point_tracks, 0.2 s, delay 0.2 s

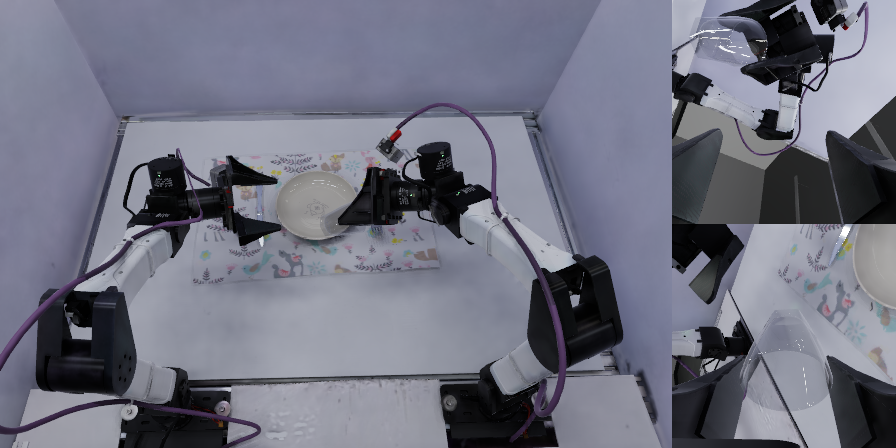R 30 -13 889, -90 2 43, 43 0 90, 61. L -115 -36 835, 96 -13 26, 0 -89 -46, 88. Camera 949, 1 -52 -85
0: (412.7, 215.4, 0.837)
1: (342.9, 216.9, 0.852)
2: (360.0, 217.6, 0.925)
10: (203.5, 212.5, 0.804)
11: (270.1, 175.9, 0.810)
12: (274.1, 230.5, 0.860)

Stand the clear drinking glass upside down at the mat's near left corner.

0: (409.8, 216.4, 0.840)
1: (343.7, 205.3, 0.833)
2: (345.5, 207.1, 0.873)
10: (210.9, 212.1, 0.806)
11: (277.2, 175.1, 0.811)
12: (281.1, 229.5, 0.861)
